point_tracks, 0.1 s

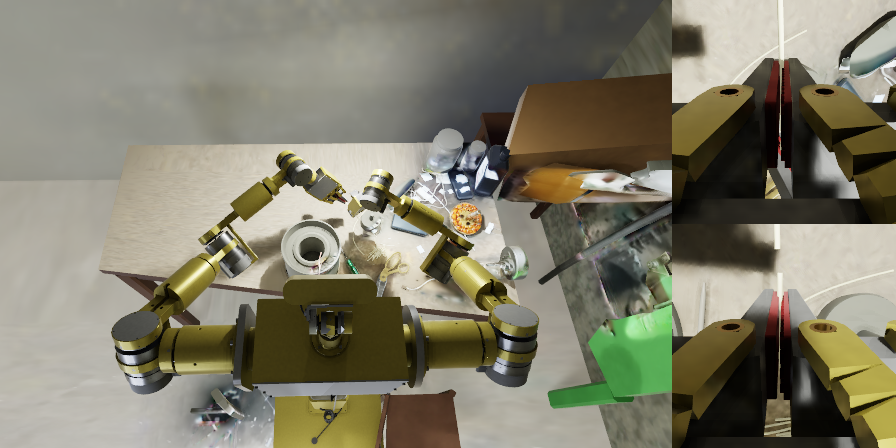R 67 -40 1427, -18 26 95, 82 -50 29, 1. L 26 -90 1435, 49 27 83, 74 -63 -23, 1. Camera 1372, 2 -47 -88
0: (362.5, 202.9, 1.313)
1: (352.1, 214.4, 1.424)
2: (356.7, 211.6, 1.430)
10: (326.3, 187.8, 1.336)
11: (345.3, 197.4, 1.433)
12: (341.0, 201.2, 1.438)

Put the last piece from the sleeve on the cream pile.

0: (363.2, 203.4, 1.312)
1: (352.8, 214.8, 1.423)
2: (357.2, 212.1, 1.429)
10: (326.3, 187.8, 1.336)
11: (345.2, 197.5, 1.433)
12: (341.1, 201.0, 1.438)
